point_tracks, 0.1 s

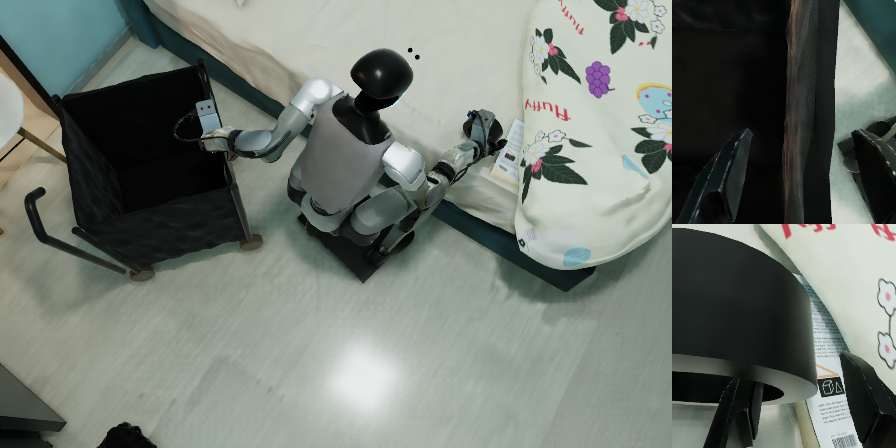R 483 -254 1758, 73 -34 60, 69 40 -61, 47. L -351 -254 1730, -15 -20 97, 95 -29 9, 63. Camera 2068, -1 -36 -93
0: (474.0, 149.6, 1.687)
1: (488.1, 135.5, 1.779)
2: (507.3, 142.6, 1.738)
10: (214.8, 139.8, 1.613)
11: (230.4, 133.6, 1.734)
12: (202.9, 141.4, 1.726)

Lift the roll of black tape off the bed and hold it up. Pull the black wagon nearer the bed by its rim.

0: (473.7, 149.1, 1.688)
1: (487.6, 134.6, 1.779)
2: (506.6, 141.9, 1.740)
10: (215.5, 139.8, 1.617)
11: (231.5, 134.1, 1.737)
12: (204.4, 141.3, 1.731)
